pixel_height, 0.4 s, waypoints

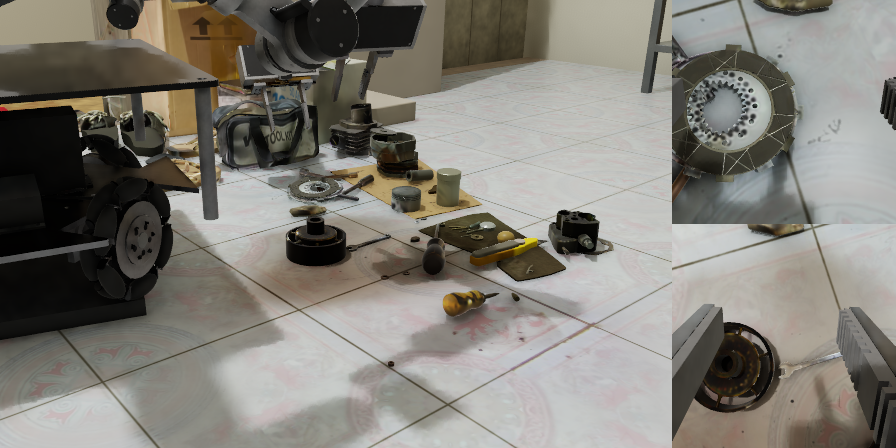R 20 212 1134, -18 87 47, 94 1 35, 40. L -96 332 1426, 21 82 -54, -94 0 -35, 70. Camera 484, 0 36 93, 100 0 0

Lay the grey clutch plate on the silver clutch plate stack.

done
